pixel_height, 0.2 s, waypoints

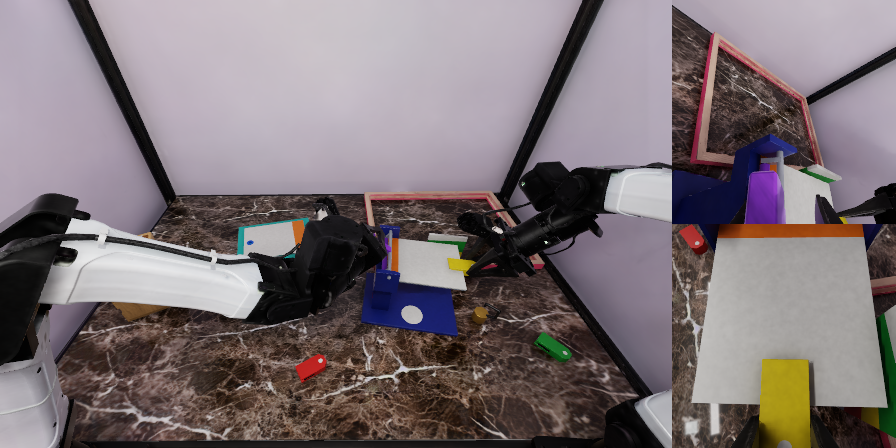R 262 429 377, -65 75 8, 16 2 99, 27. L 65 378 402, 50 26 82, 61 -78 -12, 33. Camera 581, -1 65 76, 100 1 0

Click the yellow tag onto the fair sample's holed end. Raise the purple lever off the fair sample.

R474265153499501498473 L373233214507497535492
